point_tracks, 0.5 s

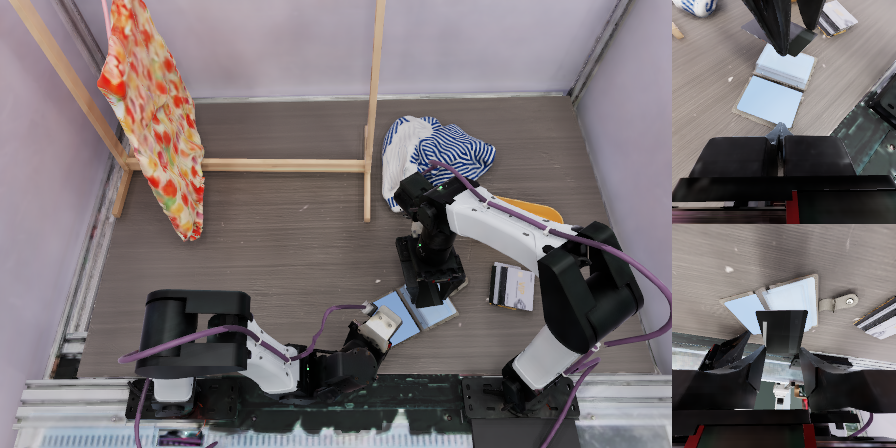R 173 130 934, -3 57 82, 99 -11 11, 53. L 93 222 953, 64 -35 68, 73 56 -40, 0. Camera 960, -3 -50 -87
0: (440.8, 260.9, 0.835)
1: (409.1, 295.7, 0.930)
2: (446.8, 290.7, 0.938)
10: (345.1, 374.7, 0.872)
11: (388.7, 343.2, 0.949)
12: (380.7, 336.4, 0.957)

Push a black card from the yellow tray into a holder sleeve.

0: (407.4, 284.3, 0.835)
1: (379.0, 315.6, 0.930)
2: (415.5, 311.2, 0.938)
10: (341.8, 376.1, 0.880)
11: (383.6, 345.9, 0.962)
12: (375.8, 339.0, 0.969)
